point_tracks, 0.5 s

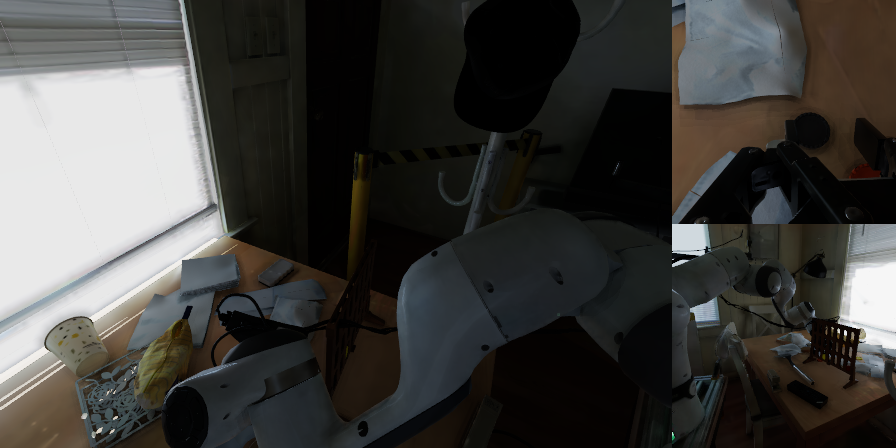R -86 297 671, 23 25 94, 95 13 -27, 49. Camera 642, 3 -85 -53
0: (269.9, 379.5, 0.558)
1: (279.4, 363.8, 0.680)
2: (309.9, 372.2, 0.662)

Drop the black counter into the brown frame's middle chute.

0: (269.2, 372.7, 0.560)
1: (277.9, 354.8, 0.683)
2: (307.9, 364.1, 0.666)
